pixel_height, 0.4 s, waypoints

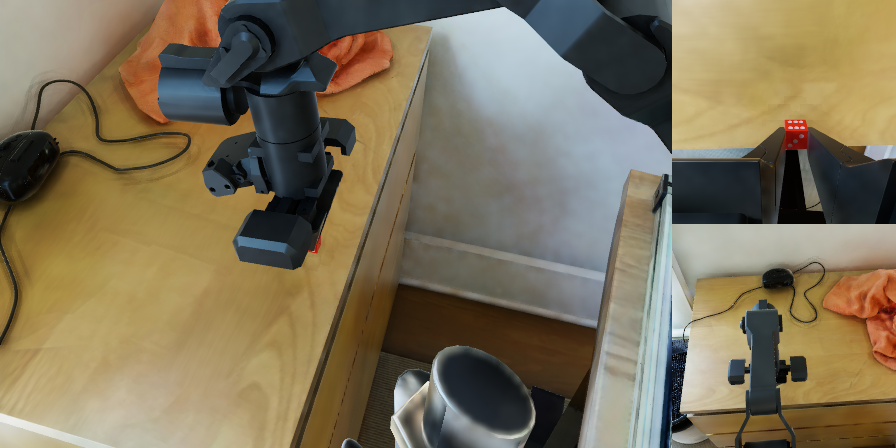R -26 456 411, 11 99 -2, 29 -1 96, 11. Camera 503, 0 73 69, 100 0 0

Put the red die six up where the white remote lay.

R306249046503496512489
